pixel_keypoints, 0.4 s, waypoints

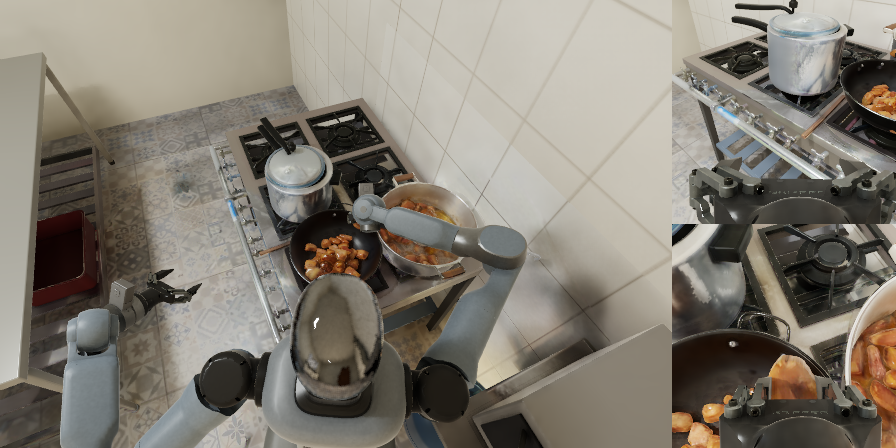R 84 -13 1289, -4 9 100, 100 -2 4, 46. L -445 158 1061, 34 -27 90, 90 37 -23, 103. Camera 1210, 2 -57 -82

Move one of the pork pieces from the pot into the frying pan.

R520504529509509525524507526
